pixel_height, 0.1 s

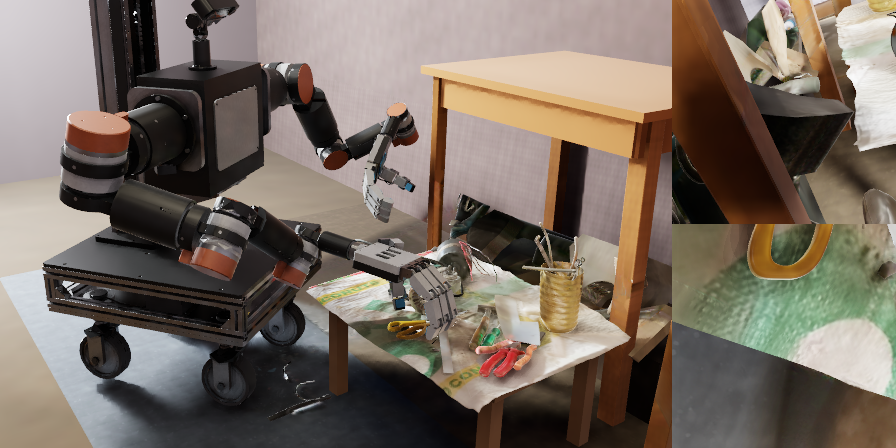R 162 782 1578, 0 100 -4, -39 4 92, 110, tips -102 -44 147, -145 -175 141, -114 -190 139, -87 -209 136. L 210 729 2291, 89 33 -30, -33 2 -95, 145, tips -104 35 147, -157 205 127, -127 222 126, -95 235 127. Camera 854, 0 34 94, 100 0 0

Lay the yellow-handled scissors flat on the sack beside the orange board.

R401309064500501500503t500500500i500500500m500500500r500500500 Lm500500500
